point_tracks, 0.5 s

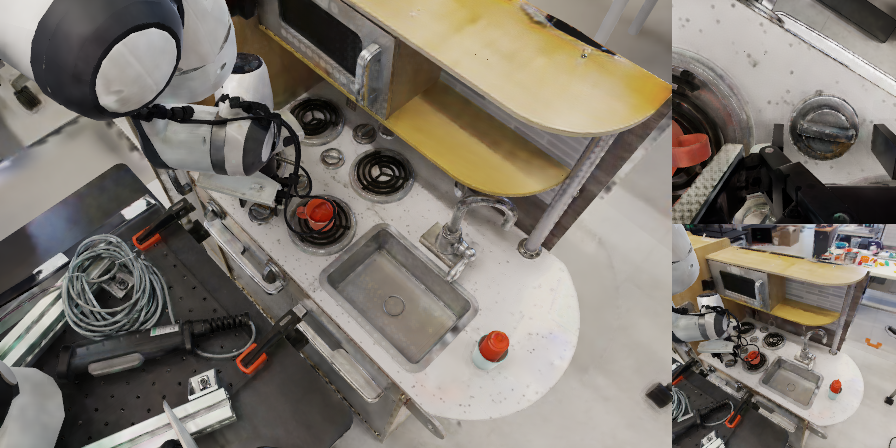R -146 -32 1031, -4 60 80, -96 -24 14, 66. Camera 897, 0 -50 -87
0: (255.2, 164.8, 0.935)
1: (281.5, 212.7, 1.026)
2: (239.7, 202.2, 1.037)

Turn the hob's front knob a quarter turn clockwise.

0: (254.9, 165.2, 0.932)
1: (271.2, 210.9, 1.025)
2: (248.6, 205.1, 1.031)
